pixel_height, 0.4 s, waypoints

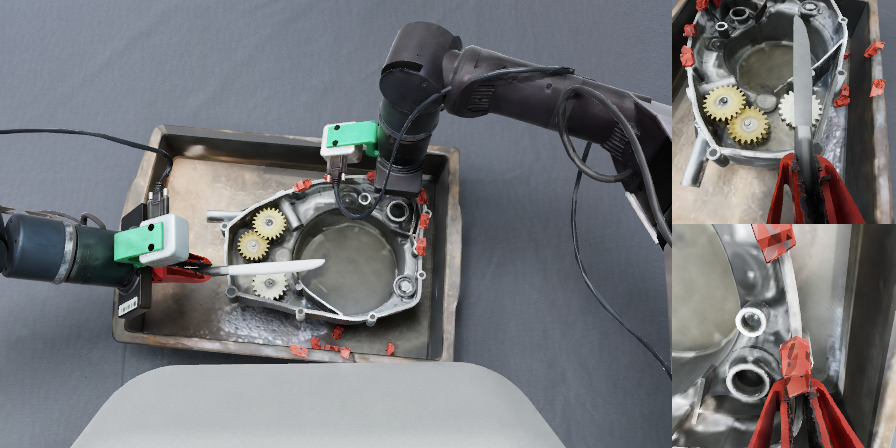R 105 795 337, 0 100 -7, 11 7 99, 6. L -120 746 207, 79 61 5, 8 -1 -100, 11. Camera 885, 4 94 33, 100 -4 0

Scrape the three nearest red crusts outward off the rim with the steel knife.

R398180090500500500494 L081244132500423501489
